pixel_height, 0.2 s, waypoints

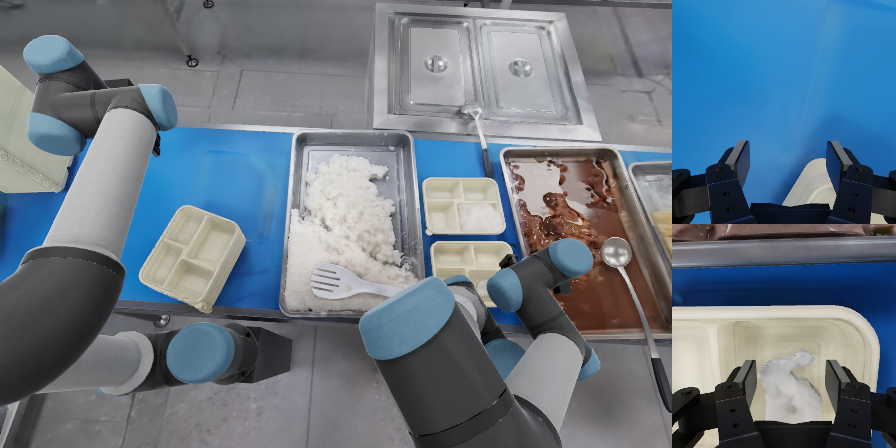R 463 904 179, 0 100 0, 0 0 -100, 48. L -477 702 474, 0 100 0, 99 0 12, 53. Camera 944, 1 93 37, 100 -1 0

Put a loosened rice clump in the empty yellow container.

R507284065500501500500 L143152242500500500501
